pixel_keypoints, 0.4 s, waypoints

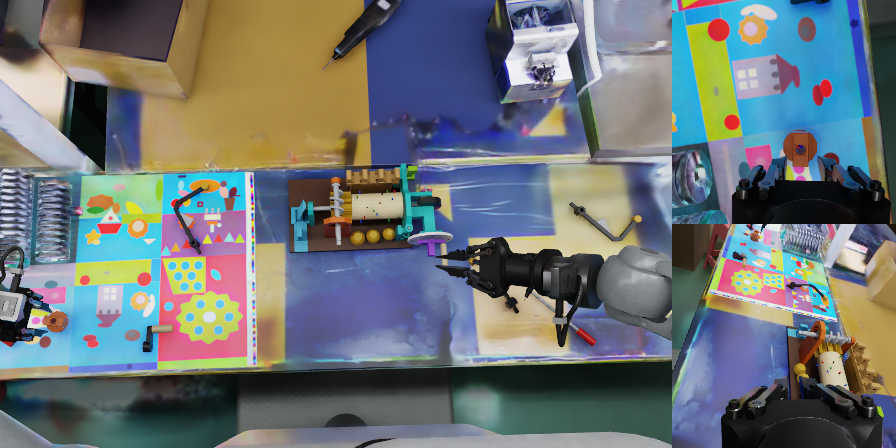R 175 63 965, -72 -4 70, -2 -100 -8, 15. L -544 182 1089, 2 27 96, -10 96 -27, 37. Camera 1135, 0 -26 -96

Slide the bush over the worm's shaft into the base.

R670566500604574500604538500 L178633506213652510215636501
